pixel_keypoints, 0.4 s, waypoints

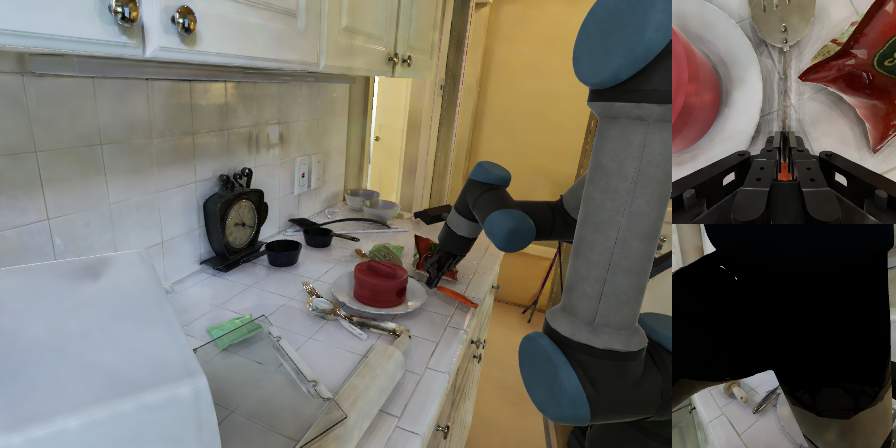R 227 130 1017, -28 79 54, 77 -16 62, 5. Camera 466, 5 -95 -31

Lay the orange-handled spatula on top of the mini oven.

R615481447589547453594544449
